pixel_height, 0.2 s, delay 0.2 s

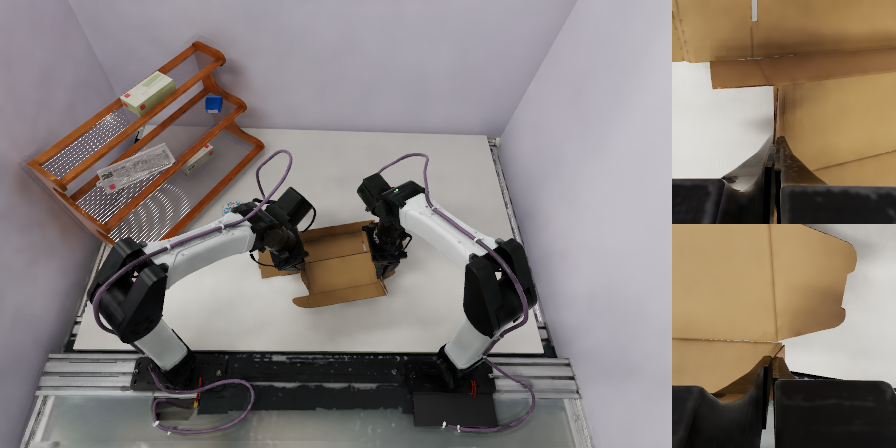R 143 870 401, -8 100 -1, 98 8 16, 5. L -44 878 417, 25 93 26, 91 -32 25, 1. Camera 969, 4 85 52, 100 -5 0

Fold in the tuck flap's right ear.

R383275101498495490495 L300266090500501500499
